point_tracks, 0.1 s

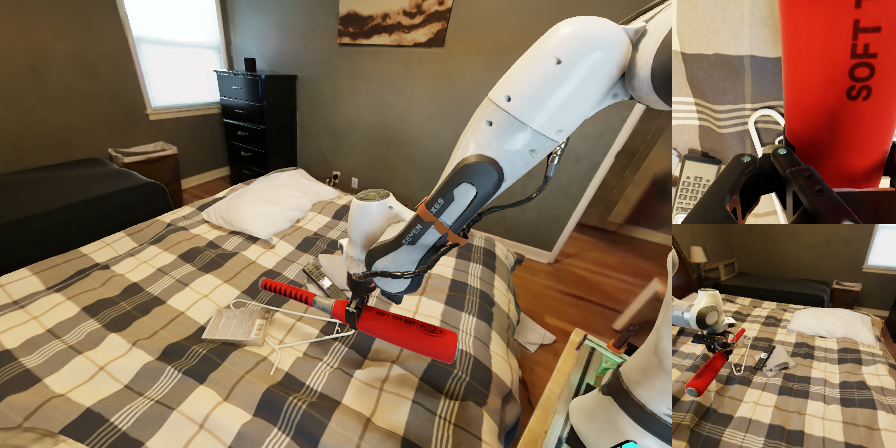R 57 240 691, -3 87 50, -42 44 -79, 55. Camera 691, 6 -86 -51
0: (362.1, 282.4, 0.631)
1: (363.3, 308.1, 0.721)
2: (352.9, 329.0, 0.662)

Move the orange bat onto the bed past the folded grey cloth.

0: (378.6, 272.4, 0.652)
1: (375.5, 303.4, 0.726)
2: (369.7, 311.4, 0.701)
